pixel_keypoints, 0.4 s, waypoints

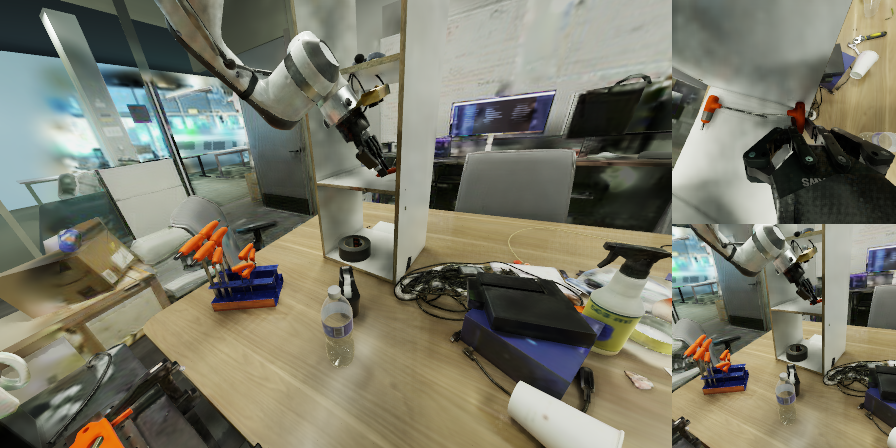R 128 -145 582, 62 72 31, -32 59 -74, 18. Camera 487, -8 -91 -41

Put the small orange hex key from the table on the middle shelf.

R519380561544430549543435573
